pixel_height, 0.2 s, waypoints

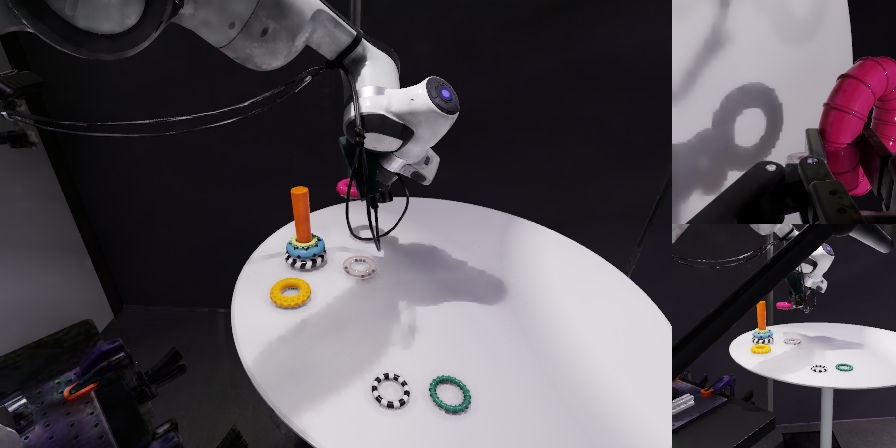R 64 333 774, -30 73 62, -31 -69 66, 27. Camera 501, 0 48 88, 100 1 0

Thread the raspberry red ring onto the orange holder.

R347178210500493501473
